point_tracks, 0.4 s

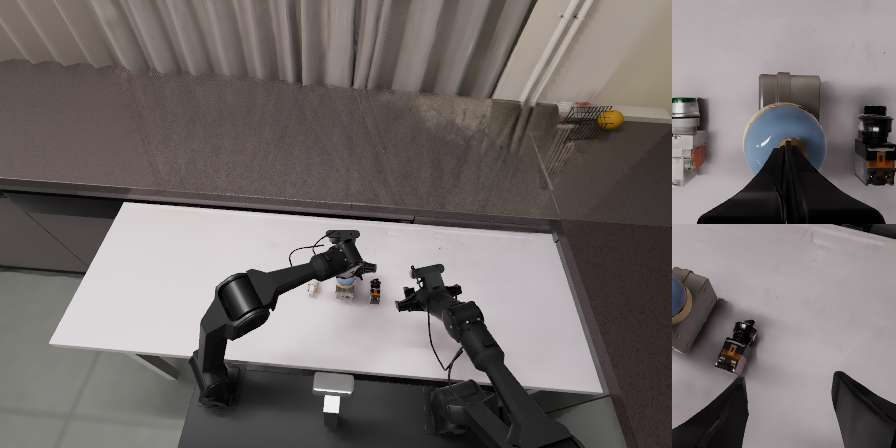R 206 164 915, -19 -10 98, 96 -22 17, 47. L 26 130 1003, 2 29 96, 100 8 -4, 0. Camera 1015, 2 -57 -82
0: (438.7, 303.2, 0.797)
1: (404.3, 291.5, 0.909)
2: (428.7, 285.0, 0.920)
10: (345.8, 262.4, 0.888)
11: (348.9, 270.8, 1.002)
12: (341.8, 270.2, 1.003)

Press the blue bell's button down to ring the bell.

0: (438.7, 303.2, 0.798)
1: (404.3, 291.5, 0.909)
2: (428.7, 285.0, 0.920)
10: (345.4, 266.2, 0.896)
11: (348.8, 273.7, 1.011)
12: (341.7, 273.1, 1.012)
